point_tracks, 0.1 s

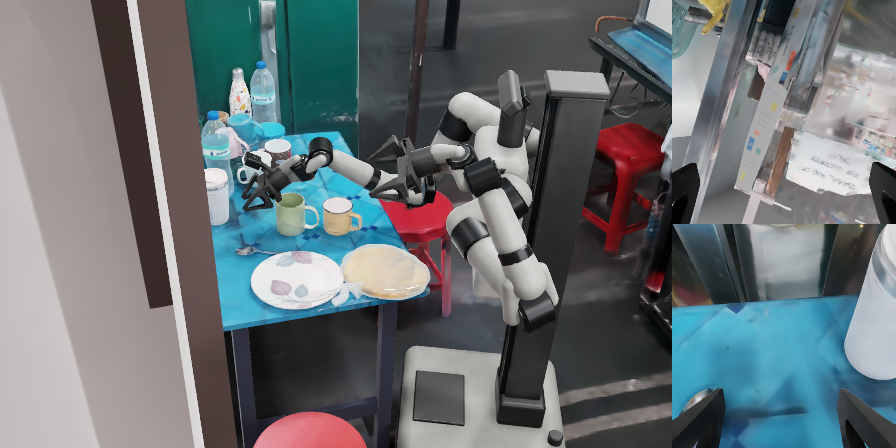R -241 -60 2005, -81 55 21, -16 -55 82, 58. L 79 -97 1538, -91 25 32, 0 80 -61, 89. Camera 1199, 0 -83 -56
0: (282.1, 176.7, 1.981)
1: (247.5, 209.4, 1.973)
2: (245.7, 194.2, 2.037)
10: (429.6, 160.9, 1.499)
11: (375.0, 197.4, 1.505)
12: (373.3, 157.3, 1.571)

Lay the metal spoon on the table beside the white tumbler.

0: (282.0, 182.4, 1.943)
1: (248.5, 216.3, 1.948)
2: (247.9, 202.8, 2.004)
